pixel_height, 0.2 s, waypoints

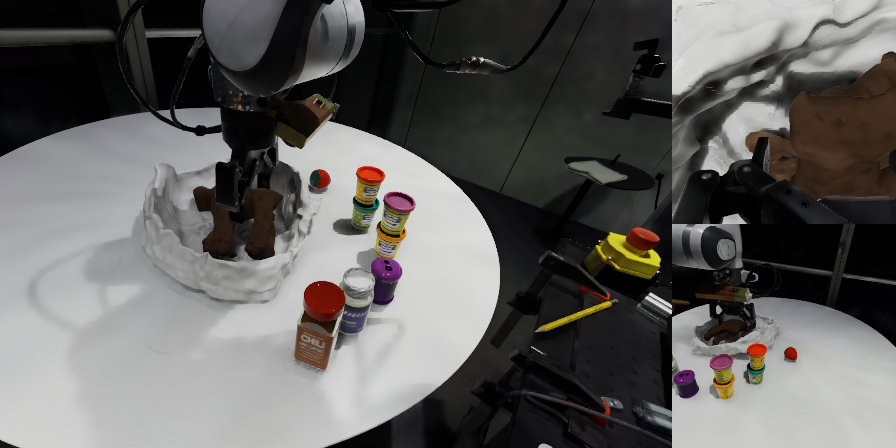R -95 308 445, 1 100 1, -26 1 -97, 84. Camera 366, 8 58 81, 99 -14 0

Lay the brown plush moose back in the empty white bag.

R250206060499500501500
